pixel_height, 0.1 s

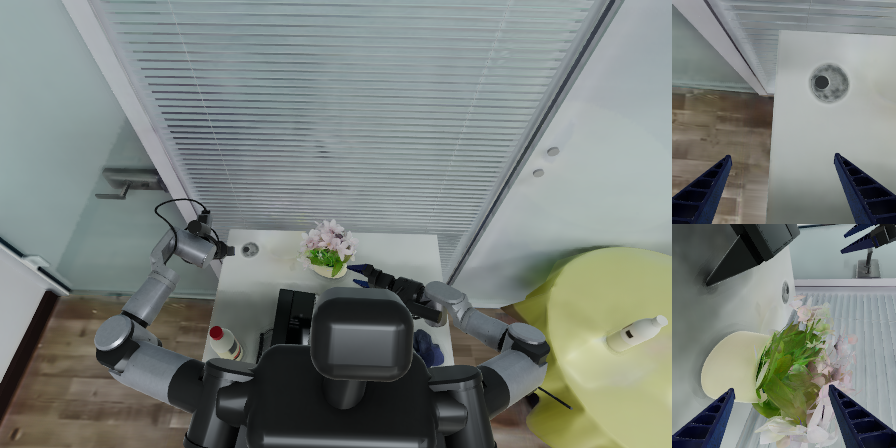R 65 1140 556, -84 35 41, -31 -94 16, 75. L -379 1117 622, -4 88 48, 100 2 6, 84. Camera 1278, 1 83 55, 100 -1 0

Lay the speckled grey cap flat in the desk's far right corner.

R352275138500500500501 L230245138504480500500
